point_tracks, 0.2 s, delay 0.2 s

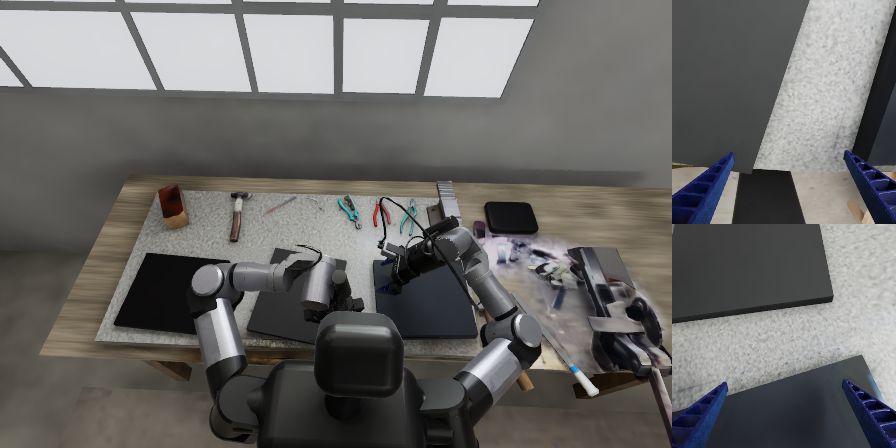R 142 168 1141, -67 38 64, 24 -70 67, 103. L 7 279 1068, 16 49 86, 97 -22 -6, 103. Camera 1115, 0 -57 -82
0: (410.7, 265.1, 1.064)
1: (377.4, 292.8, 1.100)
2: (383.6, 261.6, 1.182)
10: (331.3, 305.8, 0.965)
11: (358.4, 313.1, 1.065)
12: (318.1, 321.8, 1.072)

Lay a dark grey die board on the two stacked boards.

0: (372.4, 252.5, 1.090)
1: (342.6, 281.7, 1.124)
2: (349.1, 251.6, 1.207)
10: (311.5, 313.6, 0.953)
11: (336.5, 313.1, 1.067)
12: (298.7, 332.1, 1.052)
